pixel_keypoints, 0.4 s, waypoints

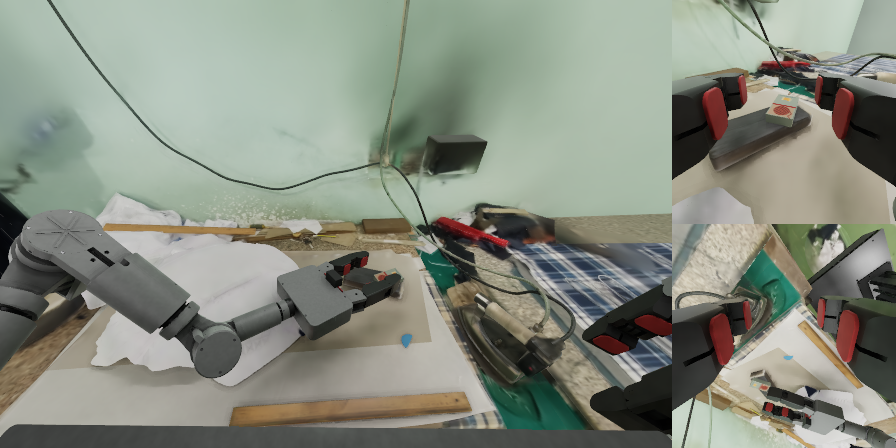R 420 229 353, -12 76 64, -61 45 -65, 106. L 126 135 683, 80 -18 58, 59 46 -67, 106. Base. Camera 608, 0 -82 -58

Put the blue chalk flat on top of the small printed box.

R854669500764673500777780500 L511587500557585505529551496 B491498500
